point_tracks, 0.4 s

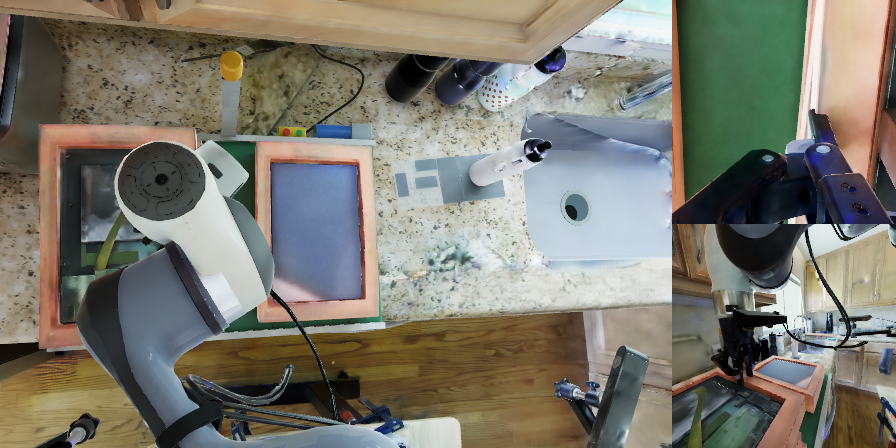R -226 6 695, -25 13 96, -97 4 -25, 25. Camera 934, 24 -13 -96
0: (182.3, 216.4, 0.579)
1: (203.8, 227.5, 0.700)
2: (173.3, 228.6, 0.689)

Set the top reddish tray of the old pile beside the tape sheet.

0: (198.7, 218.1, 0.581)
1: (208.9, 228.9, 0.699)
2: (195.4, 229.8, 0.694)
